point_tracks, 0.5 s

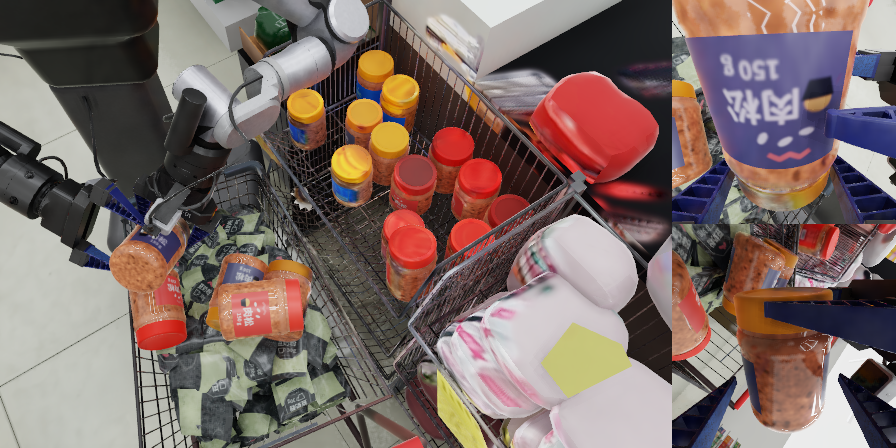R -332 37 935, 87 48 11, 47 -73 -50, 103. L -299 17 1000, -46 69 56, -87 -48 -11, 84. Camera 1142, -1 -47 -88
0: (66.1, 210.9, 0.922)
1: (123.0, 272.2, 0.966)
2: (144.8, 218.7, 0.904)
10: (186.8, 183.8, 0.932)
11: (138.8, 219.3, 0.994)
12: (192.1, 247.8, 1.006)

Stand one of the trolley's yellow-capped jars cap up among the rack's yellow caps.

0: (80.6, 219.2, 0.925)
1: (140.0, 271.9, 0.959)
2: (155.5, 236.4, 0.918)
10: (186.8, 183.8, 0.932)
11: (149.6, 225.1, 0.996)
12: (181.5, 242.2, 1.003)
